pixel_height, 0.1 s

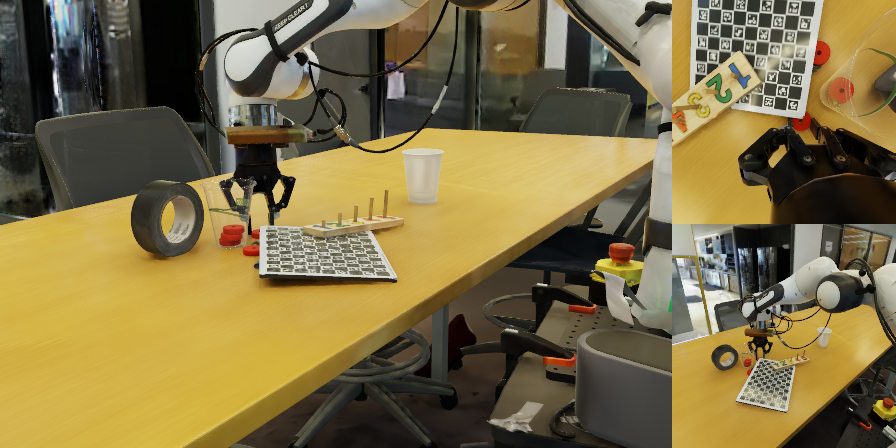R -141 334 1393, 5 98 -21, -97 0 -22, 37. Camera 349, 0 23 97, 100 2 0

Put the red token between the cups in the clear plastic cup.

R259225017500500500463
